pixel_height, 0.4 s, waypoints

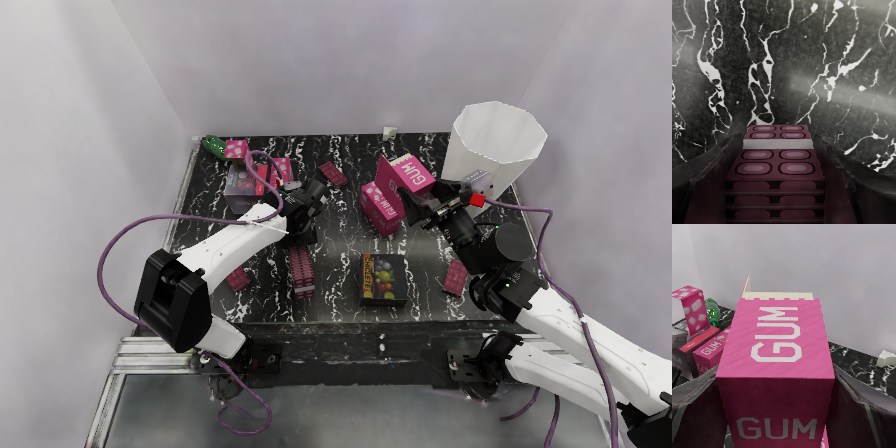R 142 486 379, -50 -26 83, 86 0 52, 54. L -124 729 384, -19 89 42, 97 10 22, 48. Camera 850, -2 86 51, 100 2 0

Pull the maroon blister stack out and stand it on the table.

R424174361485499490460 L302250123509521496457
